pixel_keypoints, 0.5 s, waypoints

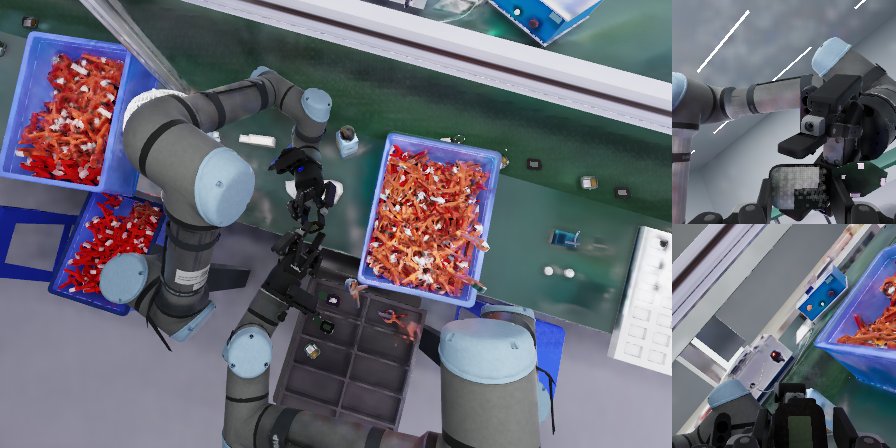R -50 17 767, 49 -84 25, 53 51 67, 48. L -54 1 782, 11 84 -53, -84 37 40, 43. Camera 1008, 0 -15 -99

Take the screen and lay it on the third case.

R454574501473496504488516498 L474442501474503490481498511
